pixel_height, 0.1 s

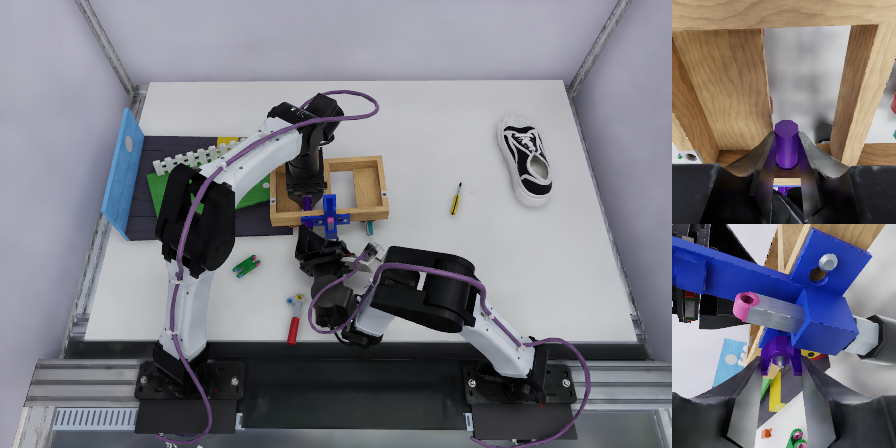R -71 879 463, -6 1 100, 35 93 1, 31. L -77 872 539, -2 98 20, 100 2 5, 18. Camera 955, -2 88 48, 100 2 0

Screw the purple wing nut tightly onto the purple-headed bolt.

R312232074501501502488 L308199083502499500484
